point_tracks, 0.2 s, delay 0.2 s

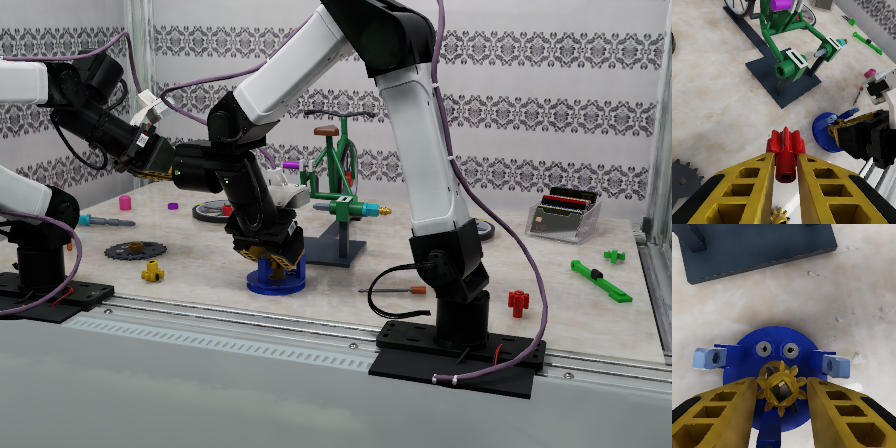R -89 55 1139, 25 72 65, 88 11 -46, 33. L -255 -80 1196, 77 48 42, 53 -11 -84, 13. Camera 398, 1 -96 -27
0: (251.3, 201.9, 1.061)
1: (262.1, 258.4, 1.151)
2: (292.0, 263.3, 1.126)
10: (106.3, 132.3, 1.146)
11: (178.1, 171.3, 1.183)
12: (170.9, 174.7, 1.210)

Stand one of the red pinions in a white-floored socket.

0: (250.1, 203.1, 1.062)
1: (268.7, 260.5, 1.146)
2: (279.9, 262.6, 1.137)
10: (106.4, 132.2, 1.146)
11: (176.7, 171.8, 1.188)
12: (172.3, 173.9, 1.205)
